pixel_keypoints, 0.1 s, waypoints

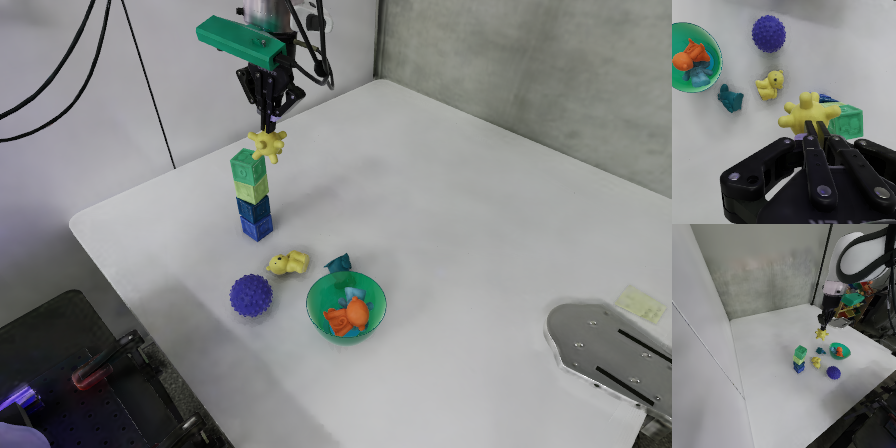R -120 -176 734, -15 74 66, -83 -45 32, 8. Camera 722, 1 -73 -69

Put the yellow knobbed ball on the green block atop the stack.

R430241521432345518424338515
